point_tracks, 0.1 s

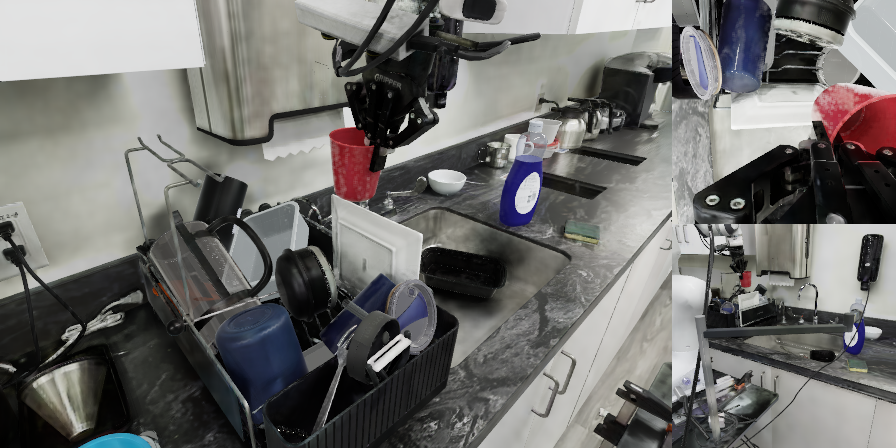R 51 -81 492, -14 80 58, -65 -52 55, 4. Camera 640, -2 -89 -46
0: (398.2, 61.1, 0.422)
1: (382.9, 164.1, 0.485)
2: (369.5, 156.1, 0.498)

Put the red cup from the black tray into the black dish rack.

0: (392.1, 58.4, 0.415)
1: (378.4, 162.6, 0.480)
2: (367.2, 155.8, 0.491)
